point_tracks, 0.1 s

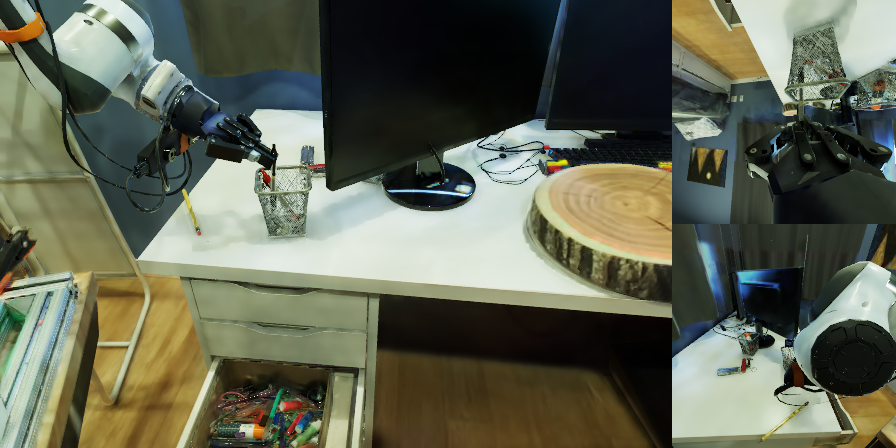R -113 -110 744, 86 50 8, 25 -55 80, 14. Camera 492, -1 -82 -57
0: (204.5, 120.0, 0.734)
1: (264.4, 162.2, 0.730)
2: (272.0, 153.5, 0.757)

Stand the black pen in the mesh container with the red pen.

0: (208.9, 128.8, 0.752)
1: (268.8, 168.9, 0.755)
2: (273.1, 163.5, 0.771)
